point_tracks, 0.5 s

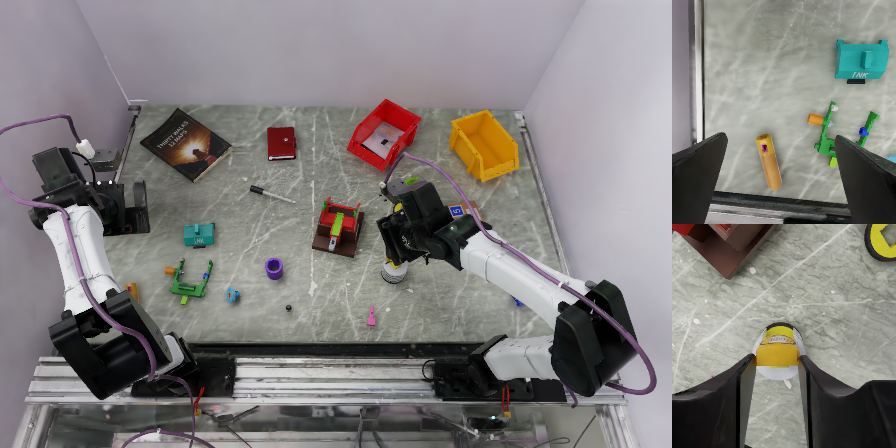R 131 53 969, -34 -1 94, 85 -43 31, 37. L -429 3 899, -9 -6 99, 99 -8 8, 90. Camera 953, 3 -52 -85
0: (425.8, 252.2, 0.857)
1: (385.6, 254.1, 0.960)
2: (406.9, 242.5, 0.978)
10: (96.6, 229.8, 0.780)
11: (151.1, 223.6, 0.904)
12: (94.8, 227.7, 0.894)

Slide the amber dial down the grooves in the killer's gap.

0: (424.9, 253.2, 0.860)
1: (391.6, 248.9, 0.969)
2: (399.1, 244.8, 0.975)
10: (96.6, 229.8, 0.780)
11: (151.2, 223.5, 0.904)
12: (94.6, 227.6, 0.894)
